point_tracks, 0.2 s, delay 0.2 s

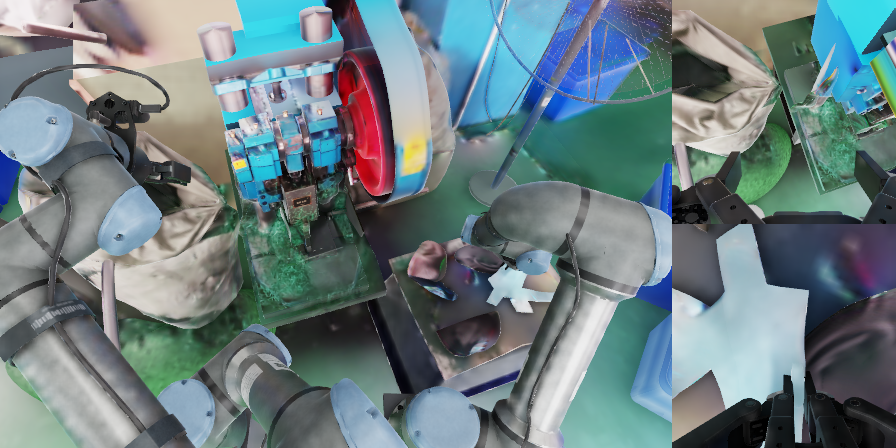R 541 132 1295, 0 54 84, -66 -64 41, 9. L -324 -81 753, 3 7 100, 100 0 -3, 88. Camera 1053, 0 -54 -84
0: (519.9, 247.0, 1.194)
1: (509.4, 268.6, 1.289)
2: (501.8, 262.4, 1.301)
10: (125.5, 167.0, 0.633)
11: (189.7, 180.4, 0.751)
12: (132.6, 180.8, 0.754)

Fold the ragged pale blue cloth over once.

0: (527.8, 251.4, 1.191)
1: (515.3, 271.8, 1.288)
2: (510.4, 267.3, 1.296)
10: (125.5, 167.0, 0.633)
11: (189.7, 180.4, 0.751)
12: (132.6, 180.7, 0.754)
